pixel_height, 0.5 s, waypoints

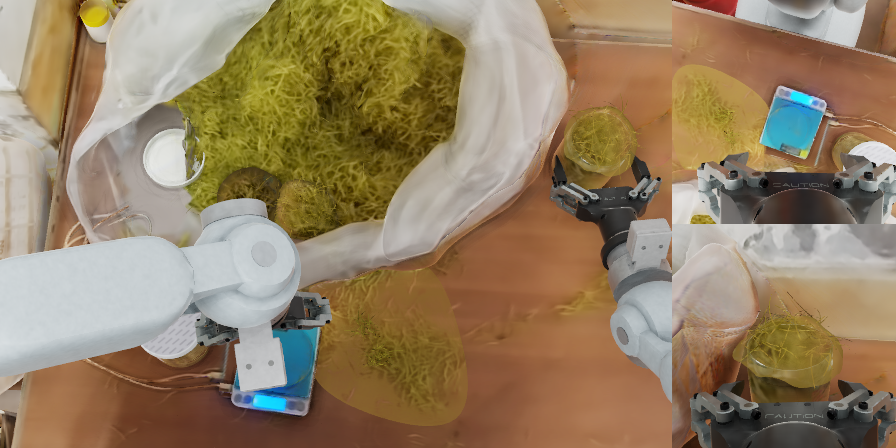R 357 1185 464, -6 44 90, 100 0 7, 101. L -79 1048 188, 0 100 0, -98 0 -17, 101. Camera 1250, 0 96 29, 100 0 0

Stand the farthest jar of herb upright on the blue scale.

R591144065500500500501 L268333202500500500501
